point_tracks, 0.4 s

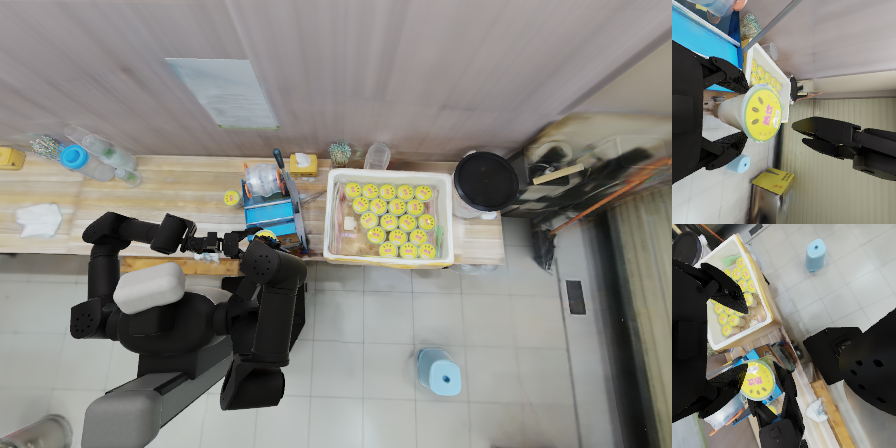R -171 100 909, 7 10 99, -89 -44 11, 92. L -242 78 995, 95 2 31, 5 97 -22, 69. Camera 1456, -1 -22 -98
0: (275.1, 253.8, 0.790)
1: (300.2, 260.9, 0.903)
2: (271.4, 245.9, 0.915)
10: (236.7, 245.0, 0.958)
11: (270.9, 256.7, 0.985)
12: (271.0, 233.1, 1.005)

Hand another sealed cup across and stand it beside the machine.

0: (275.1, 253.8, 0.789)
1: (300.2, 260.8, 0.902)
2: (271.4, 245.9, 0.915)
10: (225.2, 240.7, 0.964)
11: (260.1, 249.0, 0.994)
12: (259.4, 229.8, 1.010)
